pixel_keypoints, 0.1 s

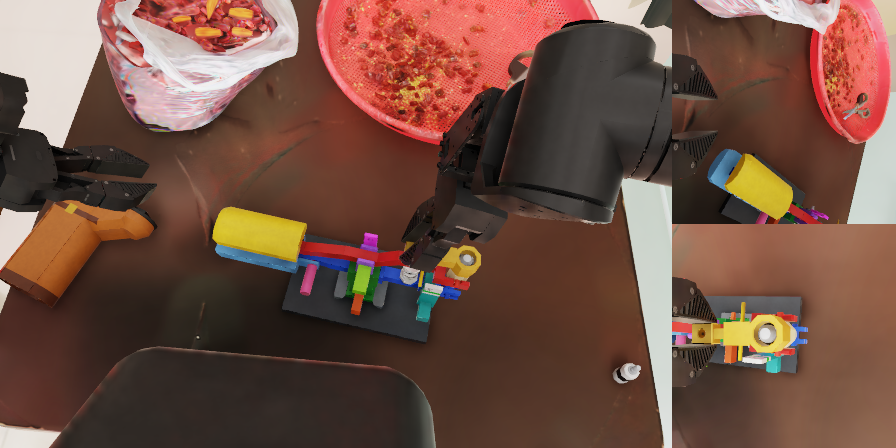R 96 30 690, -26 40 88, -17 88 -44, 20. L -261 -59 747, 68 2 74, 42 81 -41, 30. Camera 819, 0 -45 -89

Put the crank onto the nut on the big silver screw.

R625475501582522497580553505 L212423500312459499301411501
